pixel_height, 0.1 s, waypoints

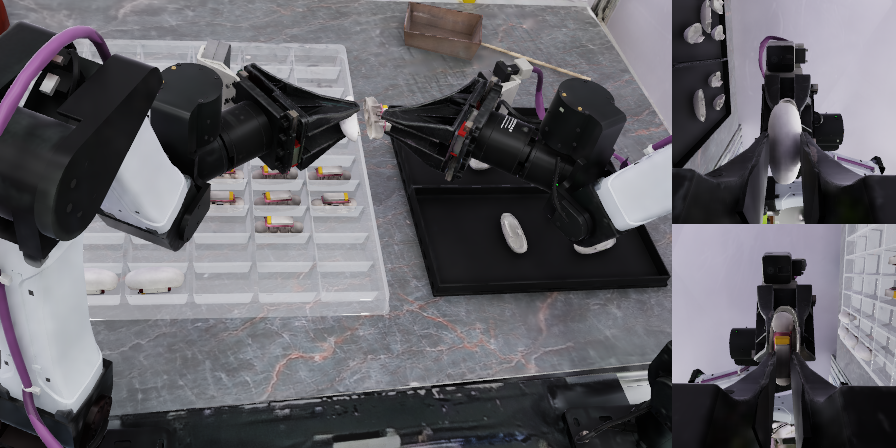R 148 531 588, -90 2 44, 1 100 -2, 13. L 91 533 586, 74 1 67, 0 -100 2, 22. Camera 713, 12 77 63, 99 -16 0

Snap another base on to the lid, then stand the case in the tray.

R394121182500501500487 L343117180500499501478
